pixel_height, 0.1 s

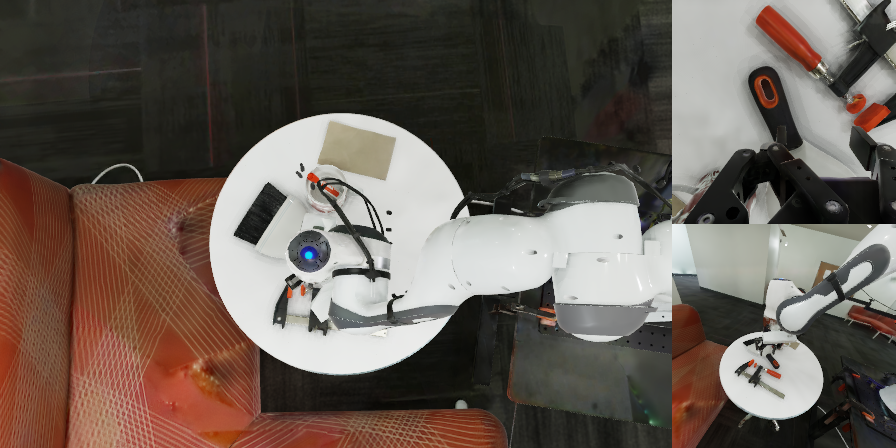R -48 1341 118, 1 100 1, -81 1 -58, 62. Camera 1422, -1 99 16, 100 1 0

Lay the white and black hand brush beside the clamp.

R319262080500480501501
